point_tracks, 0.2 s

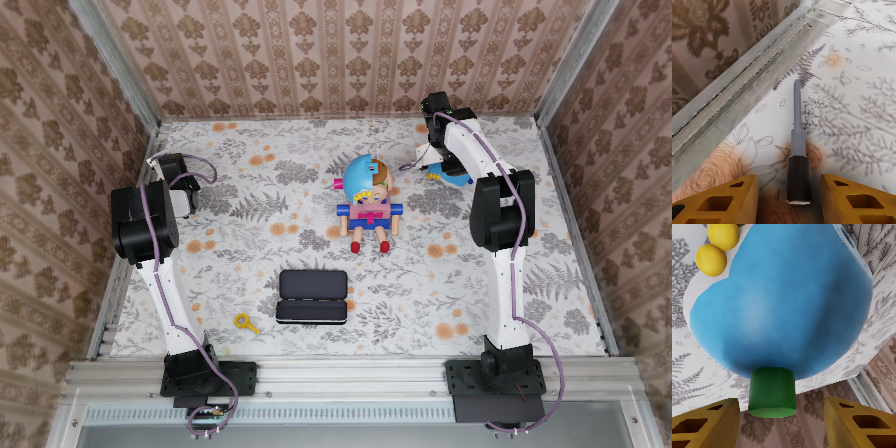R 321 -169 1080, 48 12 87, -10 -98 20, 43. L -455 -118 1167, -47 -29 83, 81 -52 28, 30. Camera 958, -3 -49 -87
0: (448.9, 145.2, 0.976)
1: (462.4, 170.2, 1.074)
2: (458.5, 147.2, 1.087)
10: (179.8, 191.4, 1.067)
11: (180.9, 177.4, 1.174)
12: (164.5, 186.3, 1.160)

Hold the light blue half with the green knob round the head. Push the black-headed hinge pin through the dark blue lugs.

0: (449.3, 149.1, 0.990)
1: (462.8, 174.0, 1.087)
2: (459.2, 151.7, 1.100)
10: (179.9, 190.7, 1.069)
11: (181.9, 176.2, 1.176)
12: (165.5, 184.7, 1.163)
